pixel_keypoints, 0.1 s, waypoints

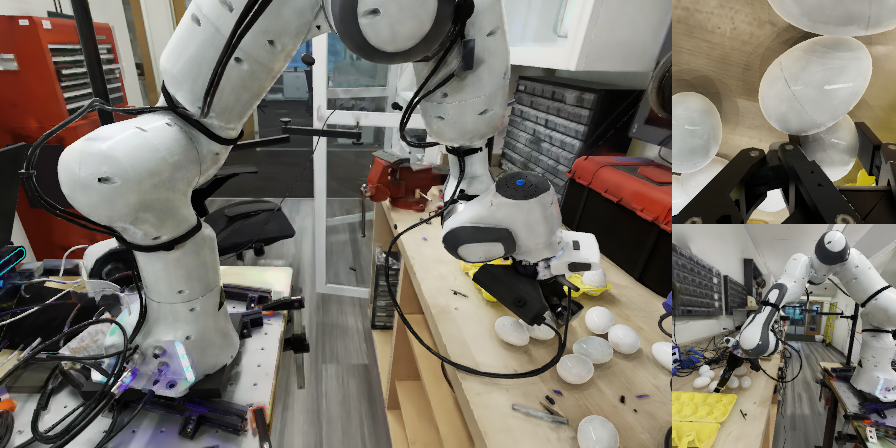R 427 181 721, 45 70 55, -37 -42 83, 44. Camera 497, 2 -90 -44

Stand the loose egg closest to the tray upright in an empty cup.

R710554473725627486705602471
